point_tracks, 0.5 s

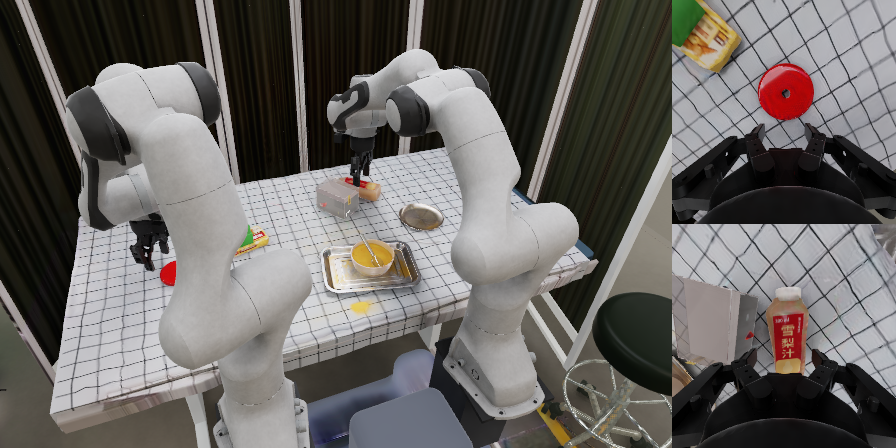R 83 -147 1546, 0 87 50, 38 -46 80, 85. L -477 91 1264, 2 80 61, -25 59 -77, 63. Camera 889, 0 -79 -61
0: (362.3, 144.2, 1.486)
1: (355.9, 185.5, 1.504)
2: (366.7, 173.1, 1.588)
10: (145.8, 222.1, 1.192)
11: (148.9, 268.2, 1.232)
12: (165.7, 248.2, 1.296)

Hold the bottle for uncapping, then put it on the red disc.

0: (361.2, 149.3, 1.510)
1: (352.9, 189.6, 1.526)
2: (363.3, 178.0, 1.612)
10: (147.8, 228.6, 1.202)
11: (150.2, 274.0, 1.243)
12: (166.8, 253.8, 1.307)
